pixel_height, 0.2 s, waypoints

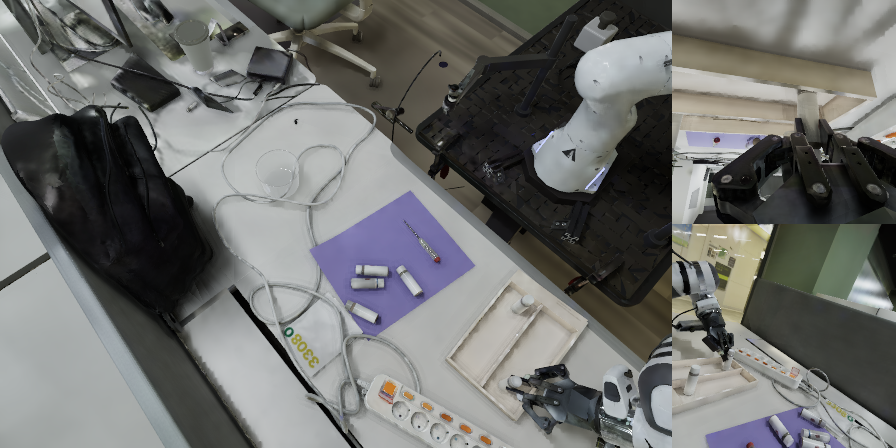R 353 932 109, -65 67 36, -50 -1 -87, 22. Camera 983, -1 89 46, 100 1 0

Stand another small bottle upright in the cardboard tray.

R516386046500499498478
